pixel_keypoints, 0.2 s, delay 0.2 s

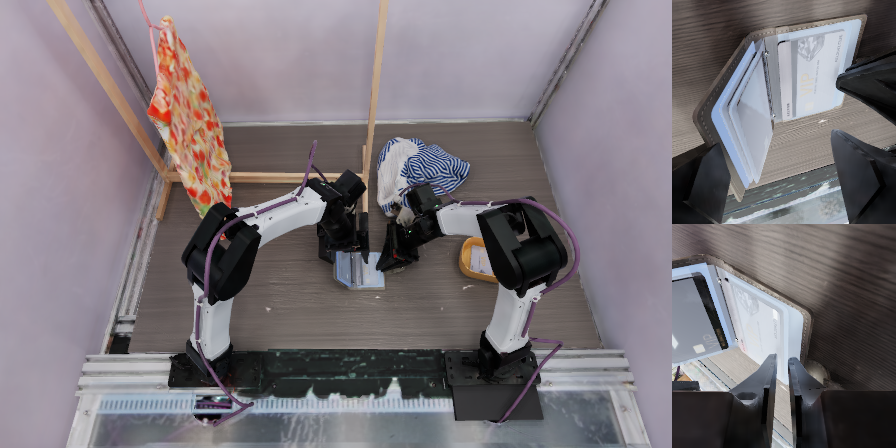R 116 104 1033, -63 40 67, 78 30 55, 10. L 36 84 995, 30 46 84, 95 -15 -26, 71. Camera 968, -2 -50 -87

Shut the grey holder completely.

R581536500540558498551563502 L516512484548541484514549484
